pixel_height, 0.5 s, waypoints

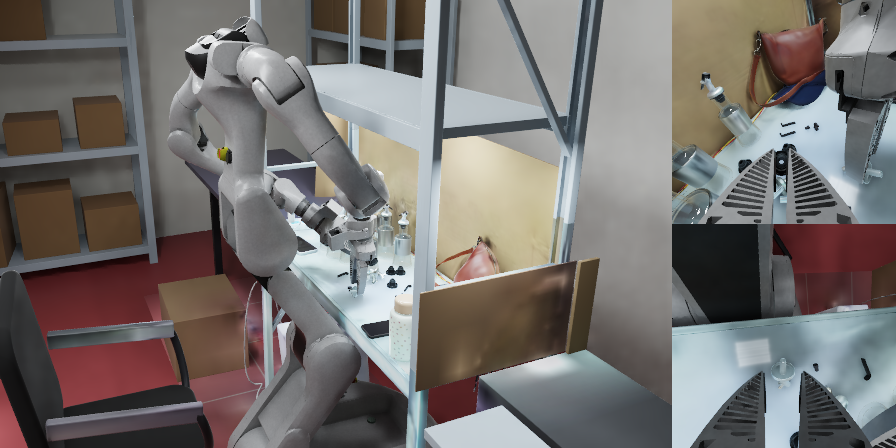R 64 851 1800, -3 98 19, -31 -19 93, 46. L 103 798 1897, 81 53 -24, -46 34 -82, 15. Camera 893, 0 34 94, 100 0 0

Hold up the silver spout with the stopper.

R357290024499499501497 L369256096500500500485
